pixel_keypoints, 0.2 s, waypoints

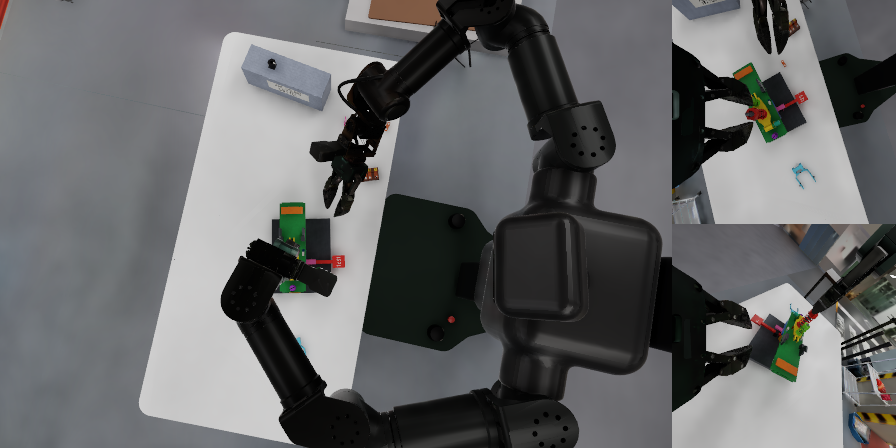R -9 -38 1082, -32 76 57, -54 -64 56, 34. L -120 93 993, -1 10 99, -44 90 -10, 33. Camera 1193, 1 -11 -99

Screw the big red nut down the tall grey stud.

R511425500501488502492471498 L447554496449572496456538497
